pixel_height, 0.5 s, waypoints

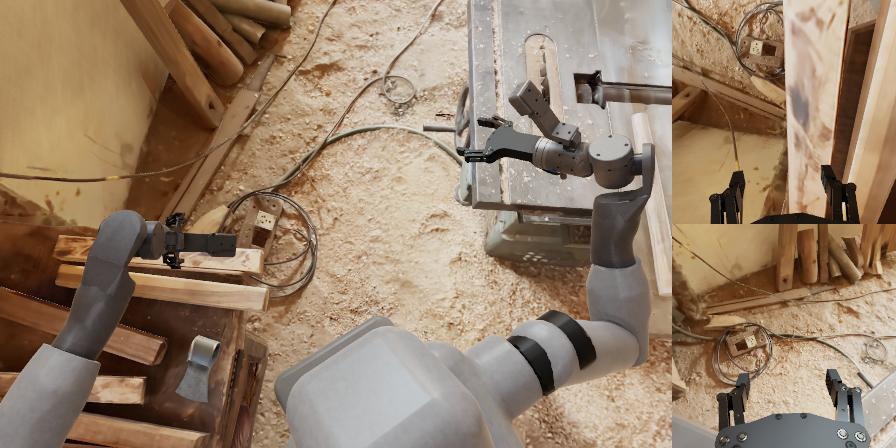R 272 792 447, -65 56 51, 60 -3 80, 72. L -318 886 260, -5 96 27, -6 26 -96, 72. Camera 1003, 0 95 32, 100 0 0

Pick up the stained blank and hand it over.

L163245121497500509500
